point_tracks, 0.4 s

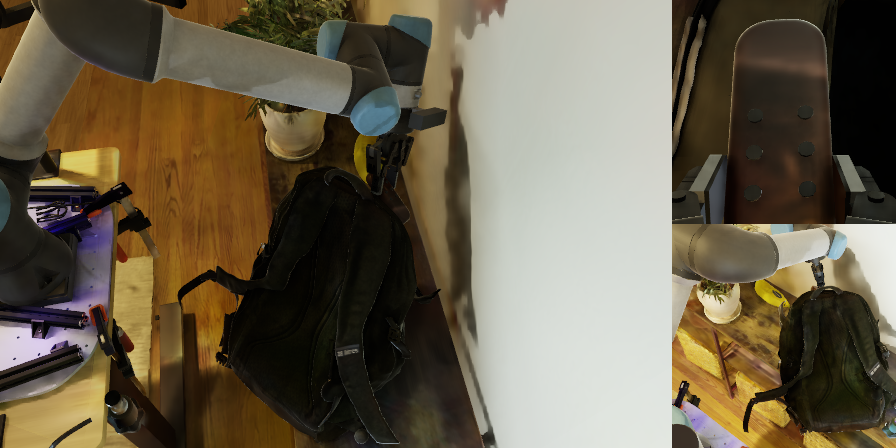R 95 -81 992, -12 90 43, -61 28 -75, 41. Camera 1333, 0 -57 -82
0: (394.8, 122.2, 0.941)
1: (392.6, 179.2, 1.015)
2: (375.9, 186.0, 0.970)

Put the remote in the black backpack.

0: (398.3, 127.4, 0.944)
1: (389.0, 186.6, 1.000)
2: (383.3, 188.6, 0.985)
